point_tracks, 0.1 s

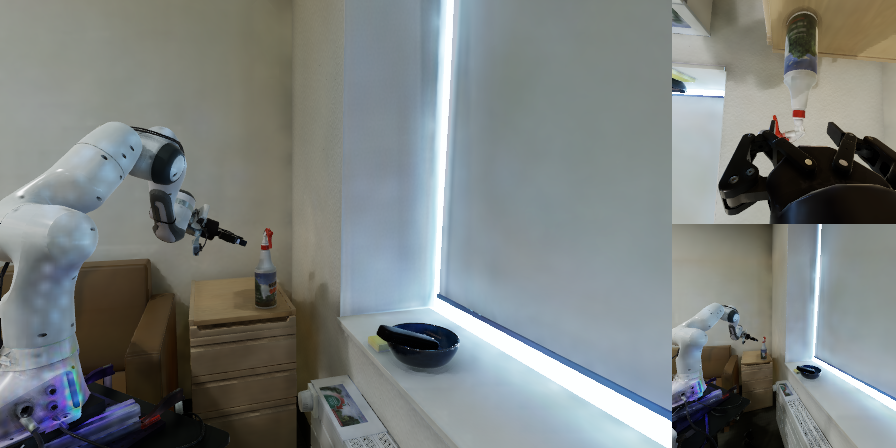R -349 70 1526, 85 37 38, -37 -11 92, 89. Camera 538, 1 -99 -13
0: (214.3, 231.1, 1.480)
1: (246.9, 244.8, 1.475)
2: (242.5, 240.3, 1.576)

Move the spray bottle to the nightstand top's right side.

0: (214.4, 230.5, 1.483)
1: (246.9, 244.3, 1.480)
2: (242.3, 239.8, 1.580)
